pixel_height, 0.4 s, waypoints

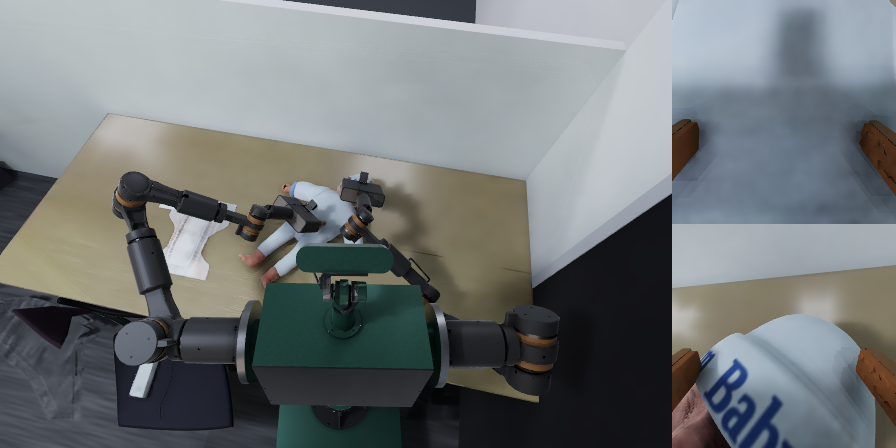R 84 1025 756, 0 54 84, 98 17 -11, 72. L -74 1045 624, 51 76 40, 65 -4 -76, 72. Camera 1141, 0 87 49, 100 0 0

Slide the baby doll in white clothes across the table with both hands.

R366184116495507500500 L319217095499507500500
